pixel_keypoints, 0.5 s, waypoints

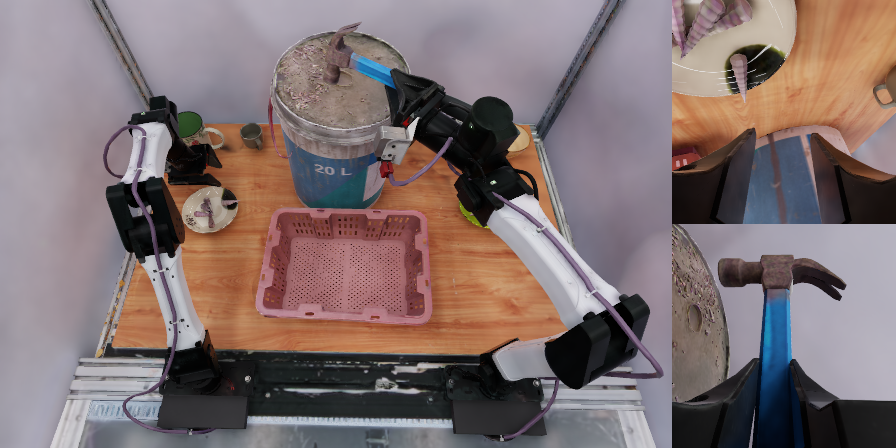R 94 -235 704, -77 -60 20, 16 -49 -85, 25. L -311 -127 1086, 16 31 94, -4 -94 33, 46. Camera 968, -2 -51 -86

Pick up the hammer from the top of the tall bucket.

R615349500554297485558283515 L363419547386445536383470535
